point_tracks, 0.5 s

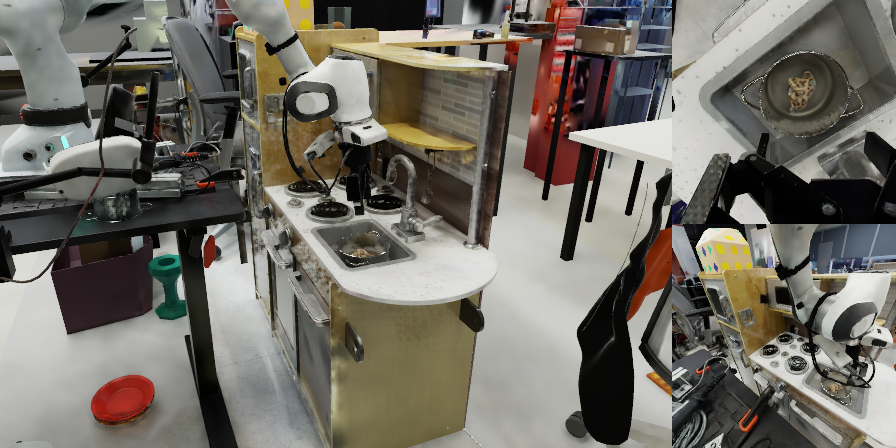R 64 -39 1233, 13 90 42, 24 -44 87, 84. Camera 626, 0 -91 -40
0: (357.5, 158.7, 1.183)
1: (359.0, 216.8, 1.188)
2: (367.5, 198.6, 1.279)

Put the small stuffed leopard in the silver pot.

done
